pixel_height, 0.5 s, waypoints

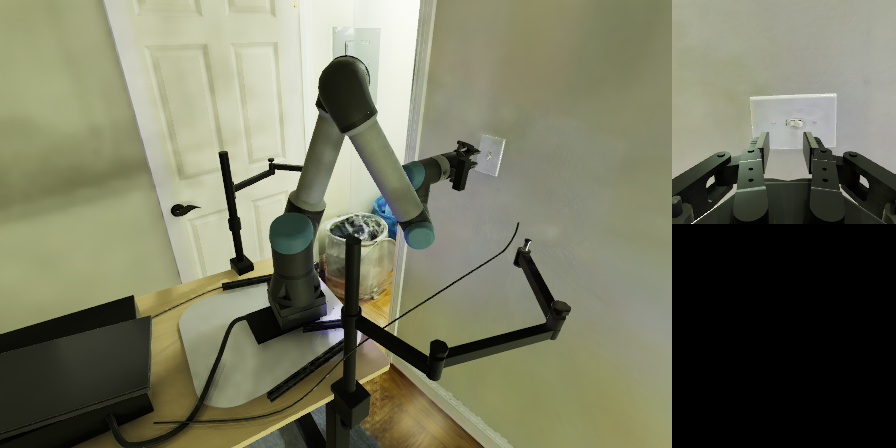R 429 364 1056, 81 1 58, -3 100 1, 32. Camera 687, 0 49 87, 100 0 0

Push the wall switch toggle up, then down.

R469162304498494496500
